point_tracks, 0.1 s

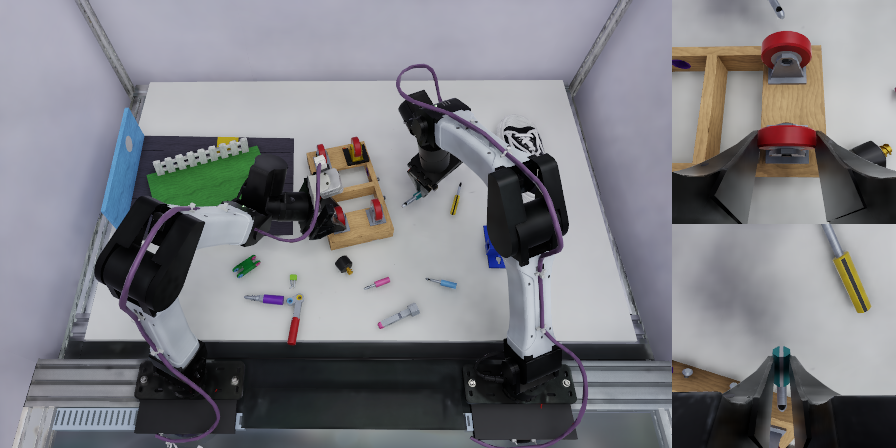R 193 -78 1065, 23 30 93, 63 69 -37, 13. L 5 -17 1012, 91 -2 42, 24 85 -47, 46. Camera 955, -2 -48 -88
0: (420.9, 165.9, 0.954)
1: (419.4, 183.2, 1.072)
2: (430.0, 193.2, 1.059)
10: (283.1, 216.5, 0.961)
11: (342.1, 229.3, 0.996)
12: (334.5, 202.5, 1.027)

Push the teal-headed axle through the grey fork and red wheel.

0: (417.2, 166.3, 0.929)
1: (423.2, 188.1, 1.041)
2: (427.6, 195.4, 1.032)
10: (283.1, 216.5, 0.961)
11: (341.4, 226.9, 0.999)
12: (335.1, 204.8, 1.025)
